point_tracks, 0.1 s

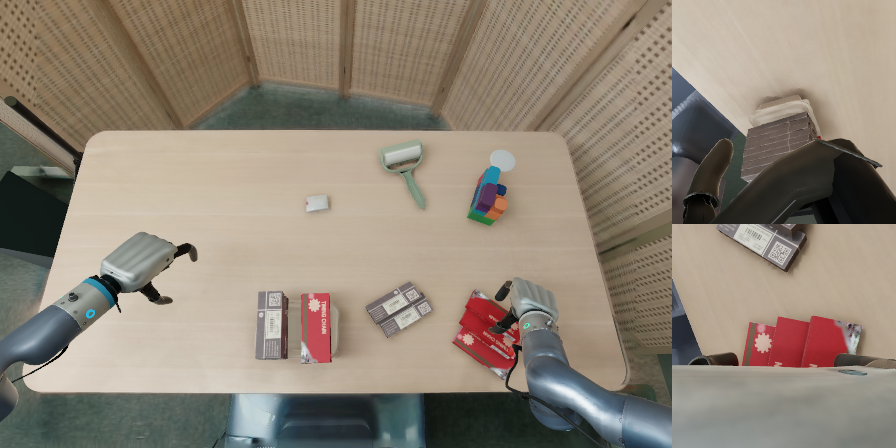R 341 192 778, -46 41 79, 42 -69 60, 74, tips -22 83 127, -37 144 137, -41 83 88, -49 72 69, -62 80 53. L -298 103 696, 43 50 75, 41 -85 33, 76, tips 17 77 131, 31 139 140, 31 77 82, 45 70 68, 61 81 61. Camera 897, 0 -36 -93
0: (548.0, 300.4, 0.684)
1: (492.7, 333.1, 0.750)
2: (499.5, 296.4, 0.806)
3: (-0.022, 0.083, 0.127)
4: (-0.037, 0.144, 0.137)
5: (-0.041, 0.083, 0.088)
6: (-0.049, 0.072, 0.069)
7: (-0.062, 0.080, 0.053)
10: (124.9, 250.0, 0.606)
11: (193.1, 255.7, 0.712)
12: (165.5, 301.2, 0.680)
13: (0.017, 0.077, 0.131)
14: (0.031, 0.139, 0.140)
15: (0.031, 0.077, 0.082)
16: (0.045, 0.070, 0.068)
17: (0.061, 0.081, 0.061)

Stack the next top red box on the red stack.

0: (562.7, 305.2, 0.701)
1: (503.5, 332.8, 0.771)
2: (516.3, 297.1, 0.829)
6: (-0.049, 0.072, 0.068)
10: (125.0, 250.1, 0.606)
11: (193.9, 254.4, 0.713)
12: (164.6, 302.6, 0.679)
